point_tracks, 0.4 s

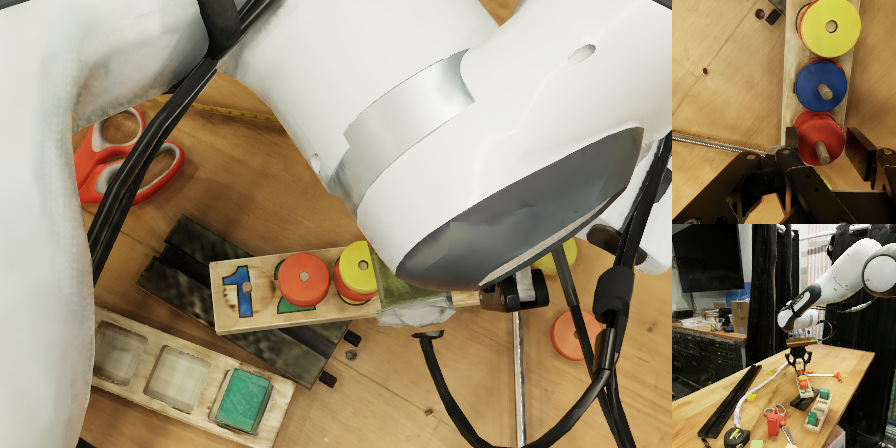R 97 18 640, -8 36 93, -17 -92 34, 35. Camera 677, 0 -27 -96
0: (518.5, 181.0, 0.529)
1: (482.4, 287.4, 0.631)
2: (465.3, 213.6, 0.650)

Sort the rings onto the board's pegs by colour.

0: (522.7, 177.5, 0.530)
1: (484.2, 275.9, 0.634)
2: (471.0, 219.4, 0.649)
